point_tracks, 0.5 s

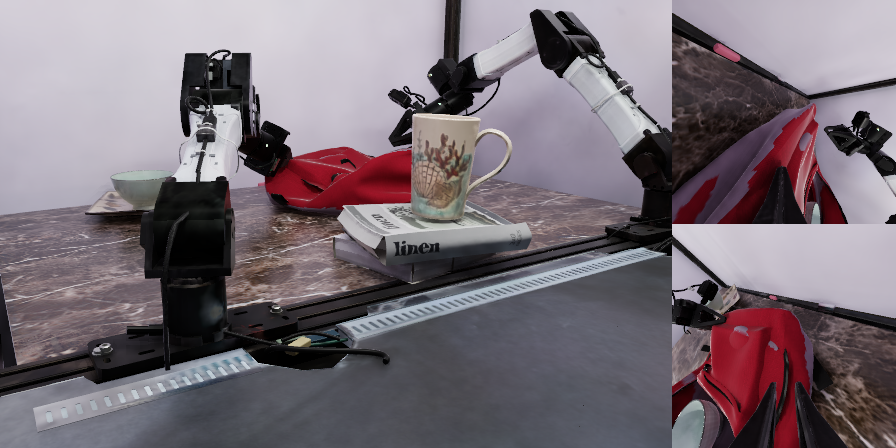R 140 -199 1407, -84 52 16, 31 21 93, 21. L -102 -138 1280, 46 17 87, 45 -89 -7, 0. Camera 269, -1 -97 -25
0: (439.4, 111.5, 1.388)
1: (393.4, 136.6, 1.388)
2: (397.2, 142.6, 1.426)
10: (255.9, 143.4, 1.176)
11: (290.5, 155.3, 1.280)
12: (286.3, 163.6, 1.281)

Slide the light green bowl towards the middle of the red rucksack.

0: (443.9, 113.5, 1.395)
1: (402.9, 144.3, 1.386)
2: (400.9, 143.7, 1.426)
10: (255.8, 146.0, 1.178)
11: (290.6, 157.6, 1.281)
12: (286.4, 165.9, 1.282)
